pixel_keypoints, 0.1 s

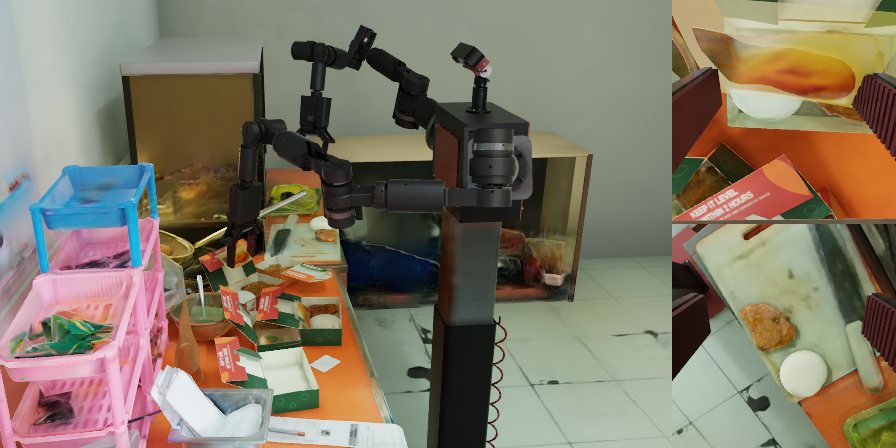R -84 -197 2200, -9 98 16, -88 -16 44, 83. L -259 99 1825, -12 92 38, 52 -27 81, 74. Camera 859, 0 -94 -34

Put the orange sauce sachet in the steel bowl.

R478355500489413499460408501 L404480481408534481390549481
